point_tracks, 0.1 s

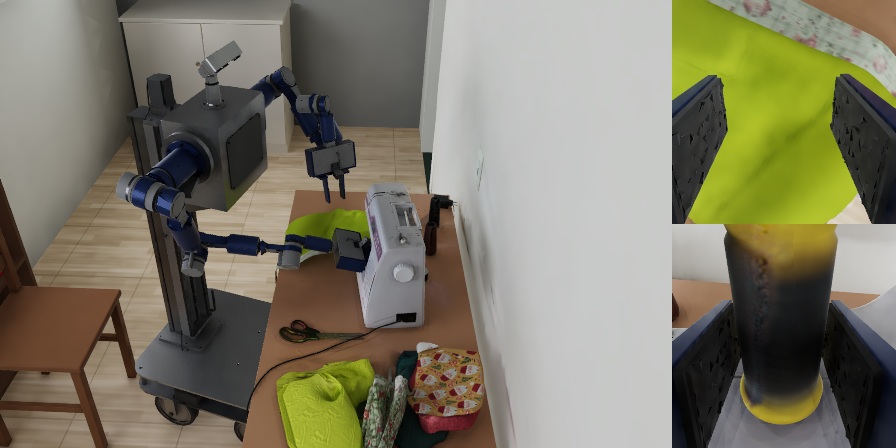R 162 104 1962, 95 19 24, 10 56 -82, 34. L -3 -89 2035, 10 91 39, -89 26 -38, 45. Camera 1309, 0 -83 -56
0: (351.6, 250.4, 1.933)
1: (386.5, 252.0, 1.984)
2: (389.4, 262.5, 1.940)
10: (331.3, 161.2, 1.988)
11: (326.2, 199.0, 2.023)
12: (344.1, 194.1, 2.047)

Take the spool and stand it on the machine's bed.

0: (351.3, 251.5, 1.935)
1: (386.8, 255.2, 1.977)
2: (388.5, 261.4, 1.950)
10: (331.2, 161.2, 1.988)
11: (326.0, 199.0, 2.022)
12: (344.1, 194.0, 2.047)
